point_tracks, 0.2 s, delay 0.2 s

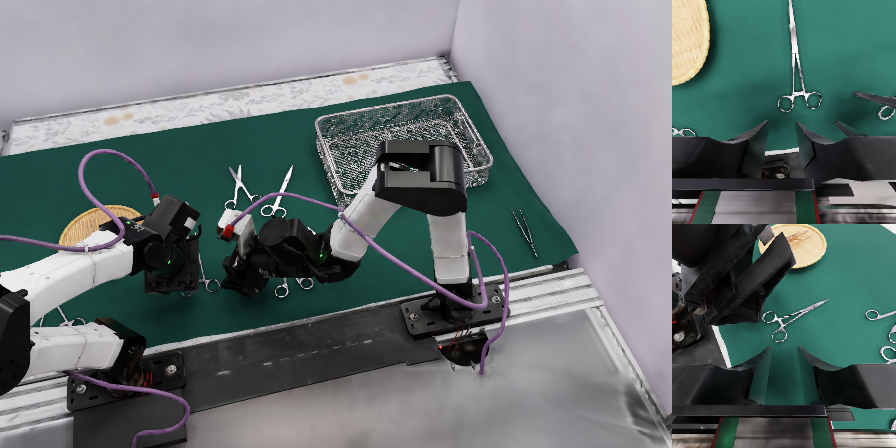R -203 94 1147, -89 3 46, 28 -76 59, 41. L -294 118 1133, -4 20 98, 100 -5 5, 43. Camera 1008, 0 -62 -78
0: (282.6, 273.6, 1.092)
1: (223.2, 286.4, 1.129)
2: (235.4, 260.5, 1.165)
10: (164.1, 279.9, 1.015)
11: (196.6, 285.6, 1.134)
12: (162.5, 287.6, 1.131)

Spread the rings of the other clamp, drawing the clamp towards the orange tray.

0: (282.0, 274.9, 1.092)
1: (221.8, 288.8, 1.126)
2: (233.5, 262.2, 1.163)
10: (166.6, 278.0, 1.017)
11: (197.6, 281.4, 1.137)
12: (163.5, 284.4, 1.133)
